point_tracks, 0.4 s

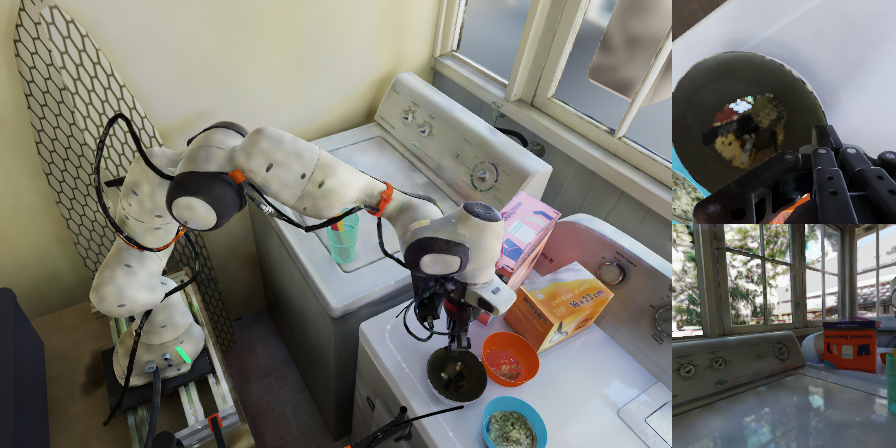R 250 269 935, -1 85 52, 5 -52 85, 3. Camera 899, 0 -72 -70
0: (461.9, 307.6, 0.872)
1: (453.6, 354.0, 0.925)
2: (451.7, 345.6, 0.945)

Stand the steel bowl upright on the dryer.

0: (462.2, 308.0, 0.872)
1: (454.1, 354.4, 0.925)
2: (452.2, 346.2, 0.944)
